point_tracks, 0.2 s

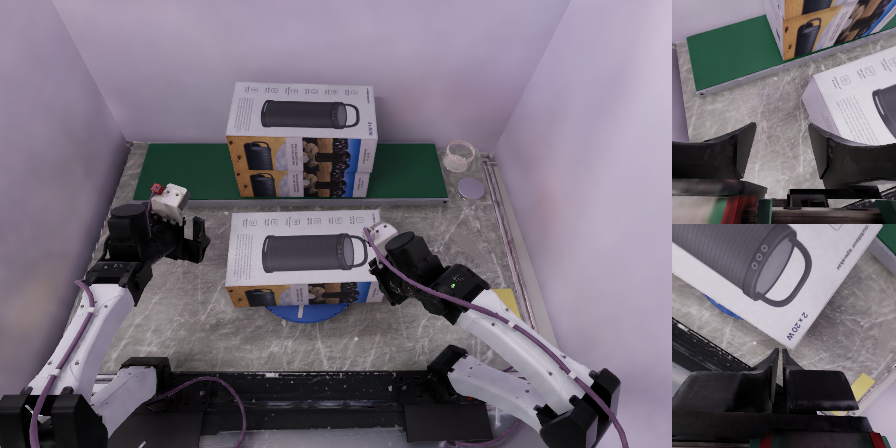R 103 133 878, -39 -3 92, 80 -51 32, 8. L -329 23 907, 24 -40 88, 95 27 -13, 84. Camera 956, 5 -55 -83
0: (415.3, 295.8, 0.767)
1: (378.8, 289.0, 0.873)
2: (388.7, 281.7, 0.882)
10: (155.0, 260.0, 0.801)
11: (210.2, 240.7, 0.900)
12: (167.9, 227.8, 0.914)

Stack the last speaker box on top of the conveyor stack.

0: (443.1, 295.3, 0.759)
1: (395.8, 287.6, 0.858)
2: (414.9, 273.7, 0.876)
10: (167.5, 258.7, 0.848)
11: (216.0, 229.3, 0.937)
12: (173.5, 219.9, 0.947)
